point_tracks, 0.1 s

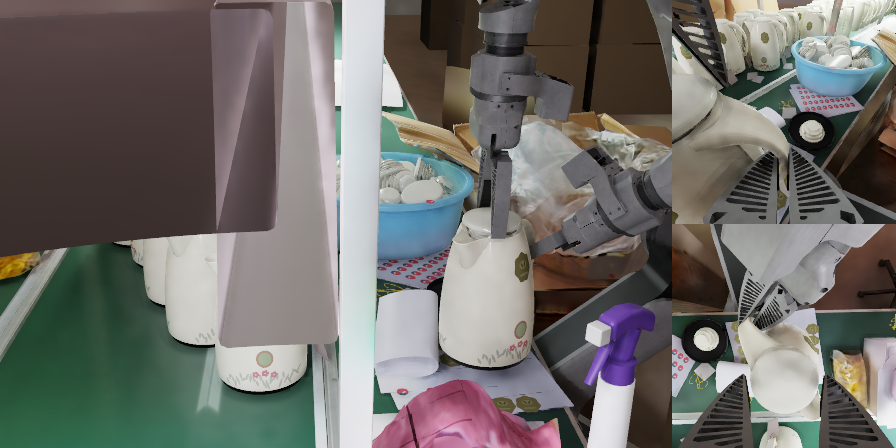R 225 -11 1213, -1 93 38, 3 38 -93, 94. L 296 50 1311, -54 39 75, 71 -26 65, 12. Camera 714, 0 -93 -38
0: (498.2, 136.3, 1.168)
1: (483.7, 202.4, 1.266)
2: (499.4, 231.3, 1.160)
10: (583.0, 226.1, 1.222)
11: (530.4, 252.9, 1.322)
12: (519.1, 258.7, 1.301)

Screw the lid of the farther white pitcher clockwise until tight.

0: (499.4, 136.9, 1.169)
1: (475.7, 203.5, 1.264)
2: (513.5, 230.8, 1.164)
10: (582.9, 226.1, 1.222)
11: (528.3, 254.0, 1.318)
12: (521.1, 257.7, 1.305)
